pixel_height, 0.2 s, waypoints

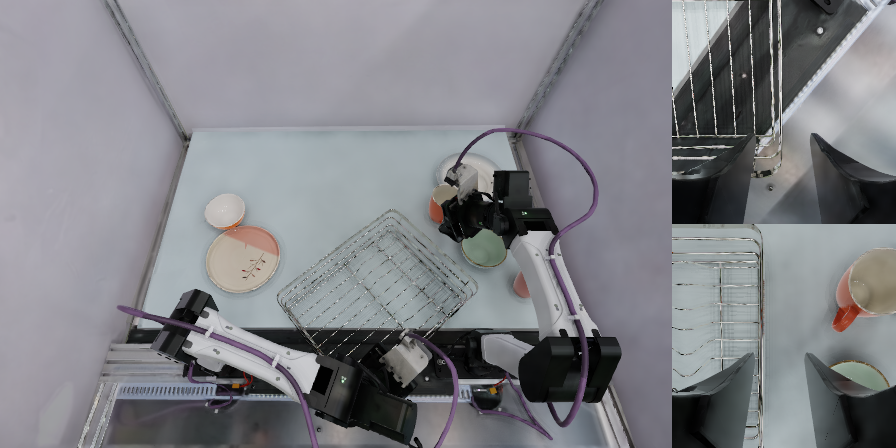R 252 759 460, -49 67 56, 76 2 64, 42. L 71 787 109, 47 79 39, 64 1 -77, 46. Camera 955, -2 86 52, 100 2 0

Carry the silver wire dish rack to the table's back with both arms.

R446228188500500500501 L381382168500499499499
